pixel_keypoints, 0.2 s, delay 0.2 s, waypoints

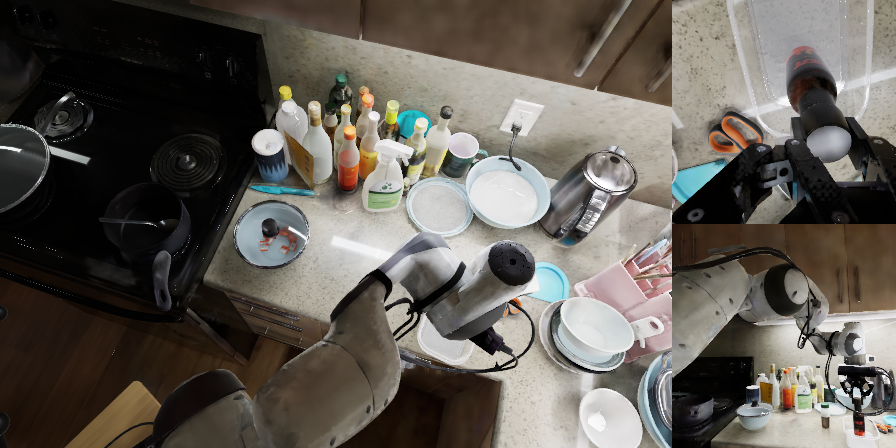R 288 164 946, 10 33 94, -81 -52 26, 34. Camera 1011, 0 -45 -89

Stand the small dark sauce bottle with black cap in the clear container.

R641595506635613510626606501
